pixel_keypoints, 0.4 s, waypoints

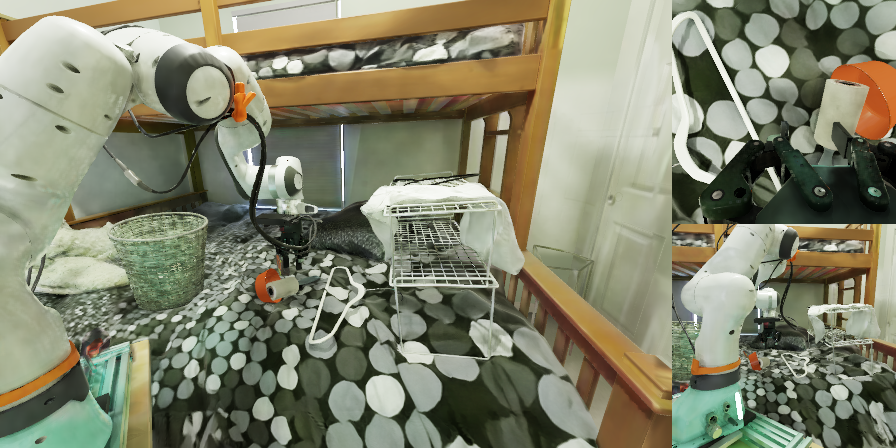R -142 138 892, 3 100 9, -84 -3 55, 52. Camera 523, -4 -96 -29

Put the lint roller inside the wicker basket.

R460503594461555593451550591
